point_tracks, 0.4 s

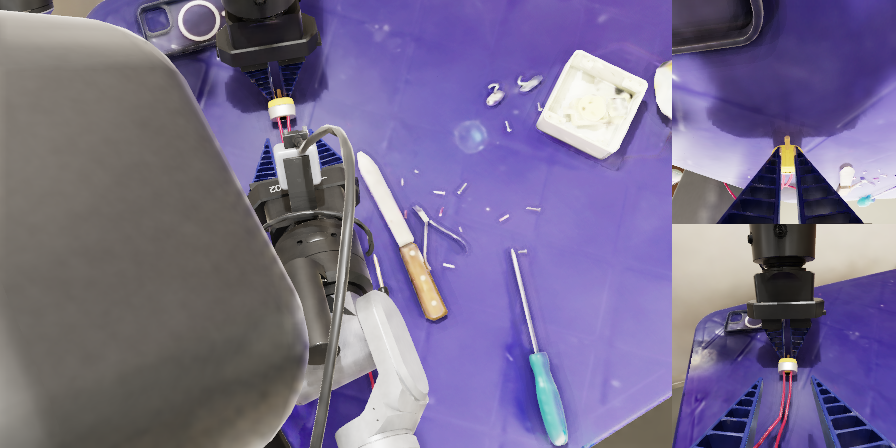R -52 -96 935, -22 -78 58, 97 -22 8, 49. L -73 -165 1043, 8 56 83, 98 -18 3, 14. Camera 1028, 0 -16 -99
0: (312.1, 221.9, 0.865)
1: (261.3, 147.3, 0.933)
2: (319.6, 134.6, 0.938)
10: (265.5, 24.3, 0.944)
11: (292.5, 93.1, 1.043)
12: (266.2, 97.6, 1.042)

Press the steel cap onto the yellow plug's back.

0: (314.1, 227.9, 0.858)
1: (262.6, 152.3, 0.926)
2: (322.3, 139.7, 0.932)
10: (265.4, 27.5, 0.949)
11: (286.8, 96.5, 1.048)
12: (271.5, 99.1, 1.048)
